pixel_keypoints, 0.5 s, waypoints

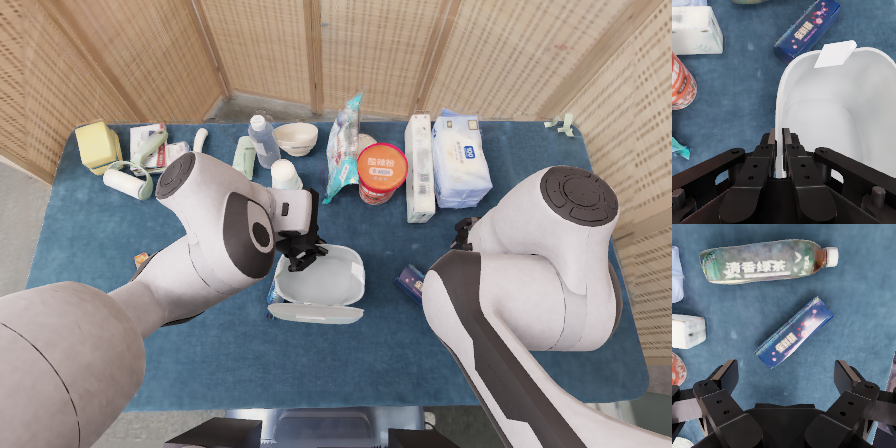R 223 85 641, 0 34 94, 8 94 -34, 85. L -32 46 699, 49 32 81, -5 94 -34, 4. Camera 839, 1 -34 -94

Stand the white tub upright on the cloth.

R652544499618527500631619498 L469524565501554558501541555
